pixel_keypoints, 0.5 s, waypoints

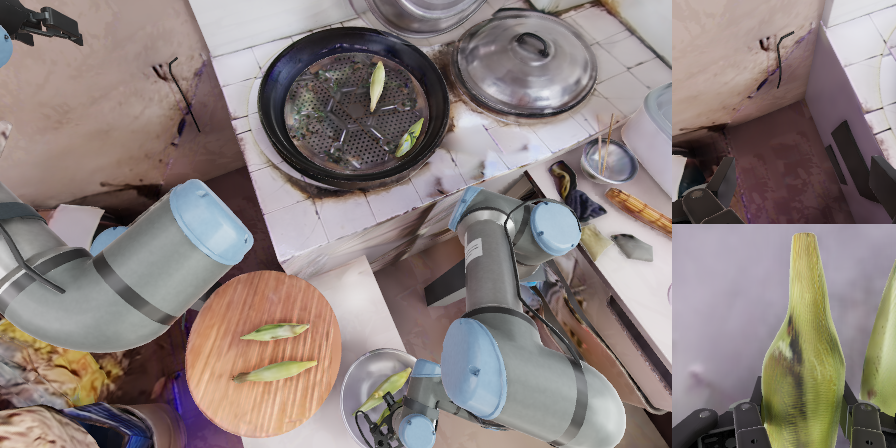R 183 573 1021, 0 36 93, -57 -76 30, 47. L -542 -356 649, -4 -15 99, 100 -3 3, 88. Camera 1221, 0 -37 -93

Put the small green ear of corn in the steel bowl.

R565788513561784518556772506
